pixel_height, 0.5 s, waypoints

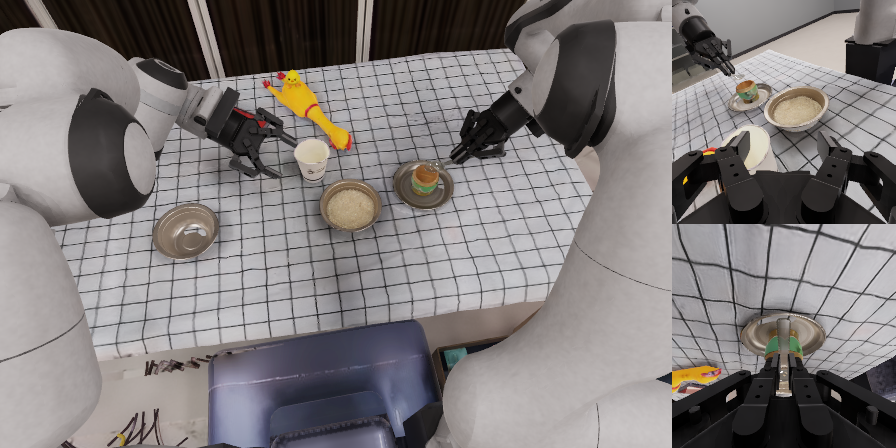R 269 731 596, -63 74 -24, 34 0 -94, 8. L -108 704 566, 86 43 -27, -40 25 -88, 67. Camera 819, 0 87 50, 100 0 0

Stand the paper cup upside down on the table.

R460155088500500500492 L278155092471454481517
